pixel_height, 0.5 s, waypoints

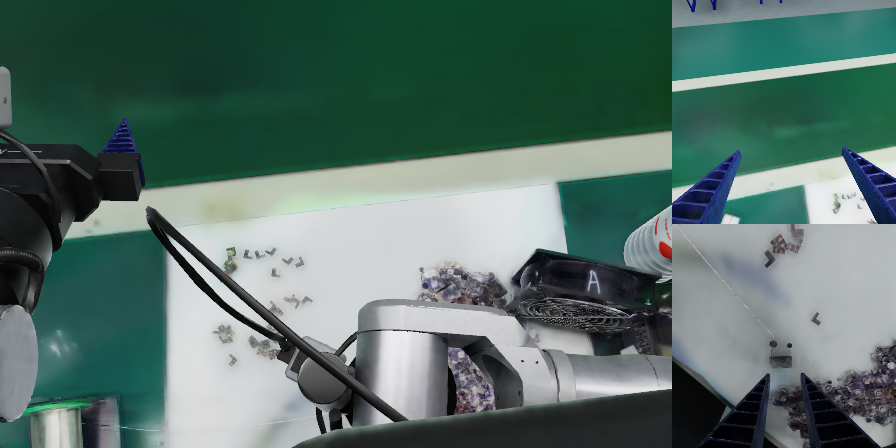R 64 878 35, 0 100 0, 44 0 90, 33. L -230 657 259, 4 60 80, 100 -3 -3, 103. Camera 906, 0 97 26, 100 0 0

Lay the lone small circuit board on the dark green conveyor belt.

R393412018500500500499
